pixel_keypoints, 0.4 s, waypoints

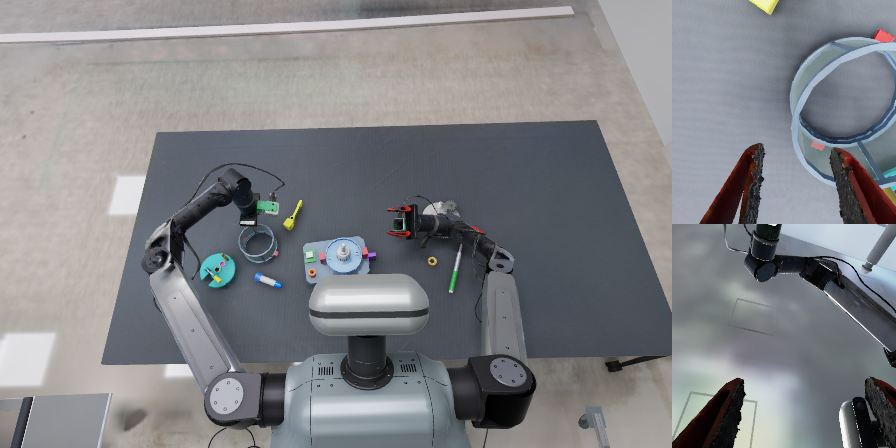R 166 -9 1108, -92 -5 -38, 0 99 -14, 59. L -264 -16 1183, 3 40 91, -2 92 -40, 35. Camera 1189, -2 -40 -92

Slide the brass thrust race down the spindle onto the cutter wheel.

R599496474562484481563526511 L410468500419502502421483499
